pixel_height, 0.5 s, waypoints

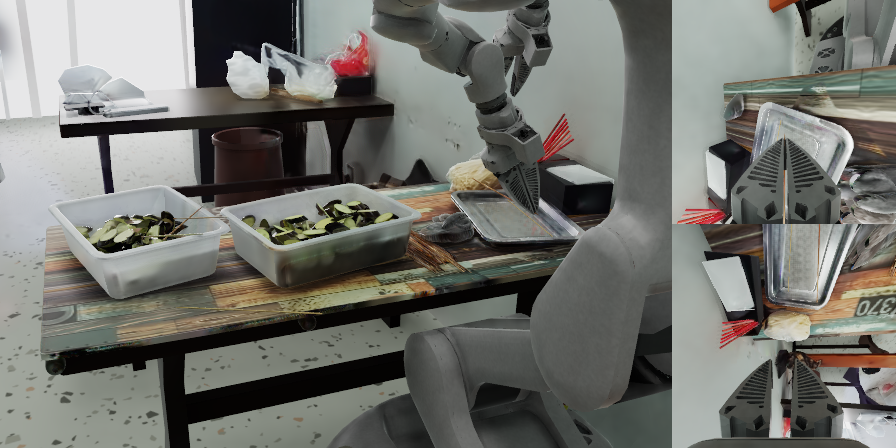R 381 279 1579, -4 84 54, -97 9 -21, 39. L 388 462 1304, 42 89 19, -83 46 -31, 1. Camera 534, 0 36 93, 100 0 0

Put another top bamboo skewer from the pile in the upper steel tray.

R504091255500500500502 L536228030499501500511
